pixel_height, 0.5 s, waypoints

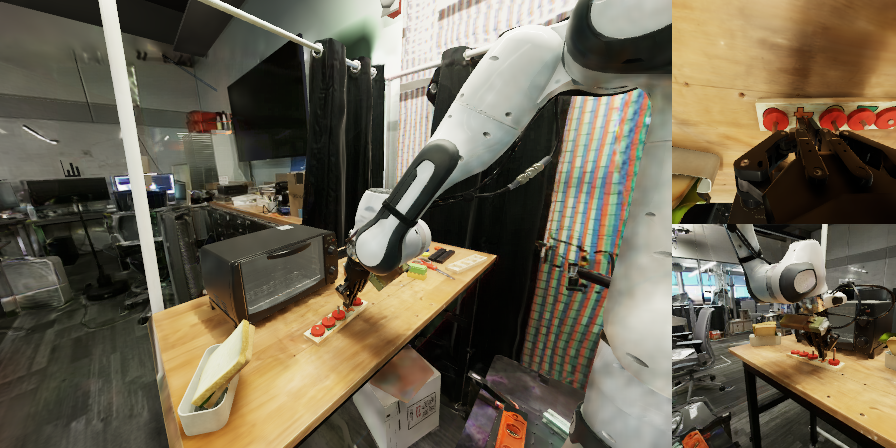R 19 385 604, -23 95 20, -67 0 -75, 6. Camera 421, -1 24 97, 100 4 0

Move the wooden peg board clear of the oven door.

R352295064500500500494
